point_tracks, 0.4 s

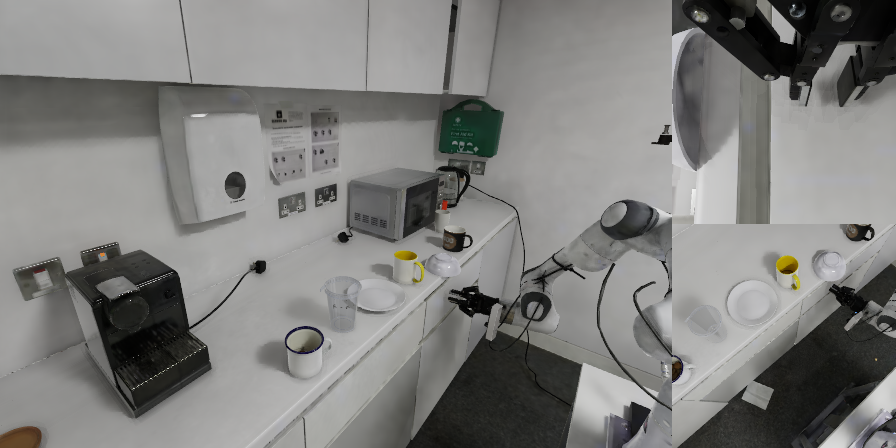R 450 279 1261, -87 -19 45, -1 93 37, 28. Camera 601, 0 -94 -35
0: (485.3, 305.1, 1.207)
1: (452.8, 290.6, 1.252)
2: (451.1, 301.0, 1.269)

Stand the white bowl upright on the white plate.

0: (490.8, 315.5, 1.197)
1: (464.9, 291.3, 1.222)
2: (458.1, 299.8, 1.248)
